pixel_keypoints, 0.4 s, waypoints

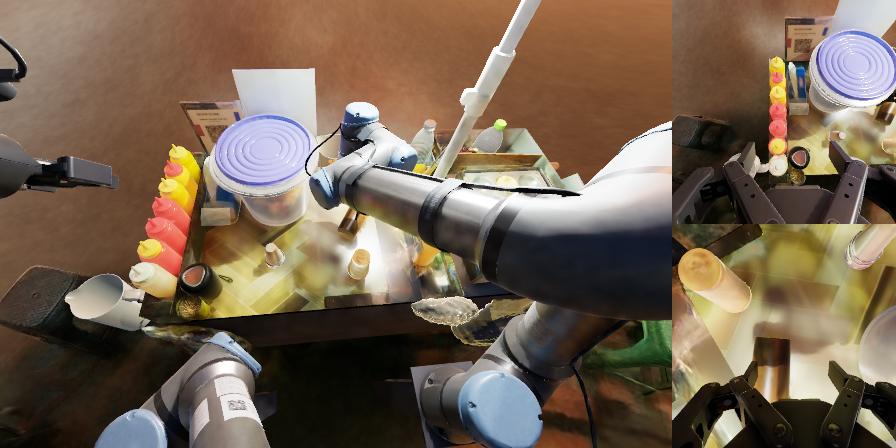R 19 -34 800, -12 67 74, -91 -36 19, 88. L -392 -62 416, -5 3 100, 100 -5 5, 88. Camera 752, 3 -51 -86

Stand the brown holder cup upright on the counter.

R535419534541475530512456532
